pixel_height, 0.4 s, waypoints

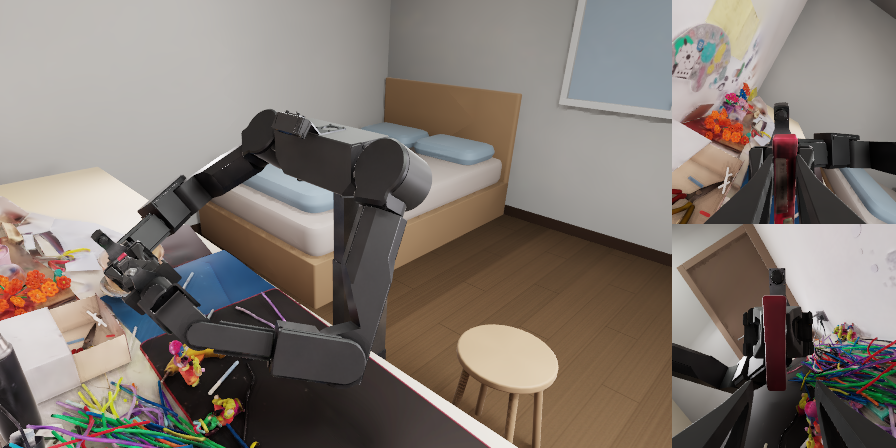R -421 505 864, 52 -21 -83, -66 52 -55, 47. L -411 461 823, -73 -22 65, 65 -50 57, 16. Camera 730, 0 41 91, 100 0 0

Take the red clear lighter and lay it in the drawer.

R142275234498498501501 L131266269500500500484
